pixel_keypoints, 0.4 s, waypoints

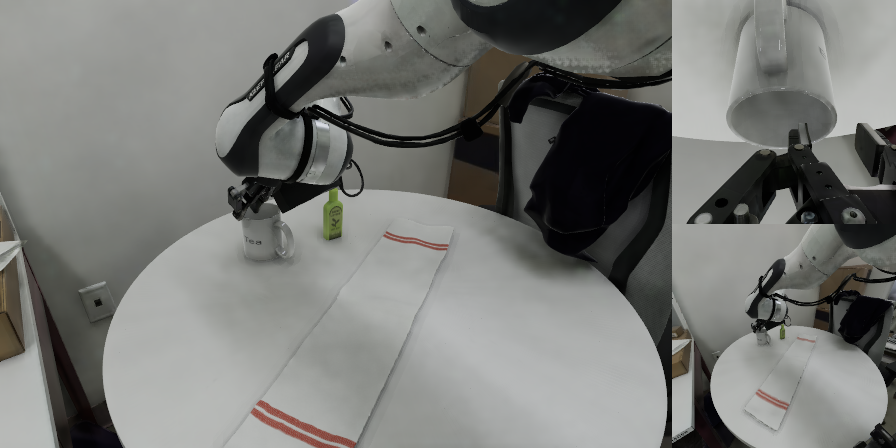R -174 -26 822, -44 57 69, -62 36 -70, 38. Camera 477, 0 -88 -47

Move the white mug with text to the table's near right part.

R430439516422488518398505515
